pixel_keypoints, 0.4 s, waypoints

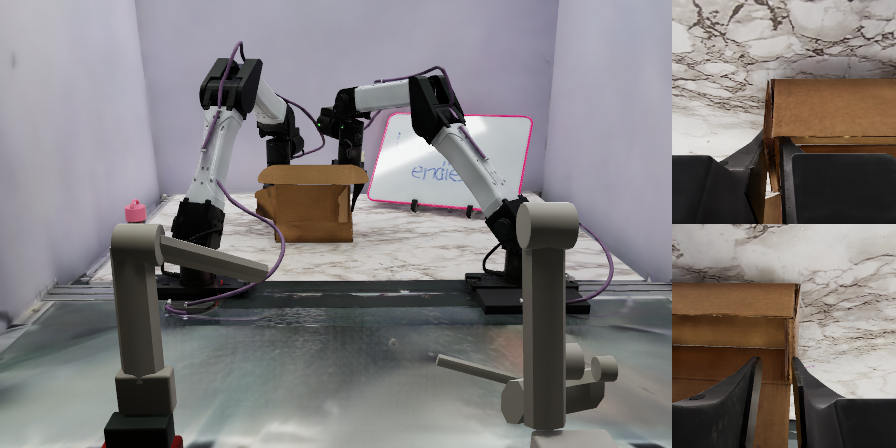R 25 -49 1477, -6 92 39, 100 8 -2, 24. L -139 -7 1492, 0 95 32, 100 1 -2, 7. Camera 461, 0 -96 -29

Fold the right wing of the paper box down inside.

R512363467497434473512438474 L442425500447497500439497500
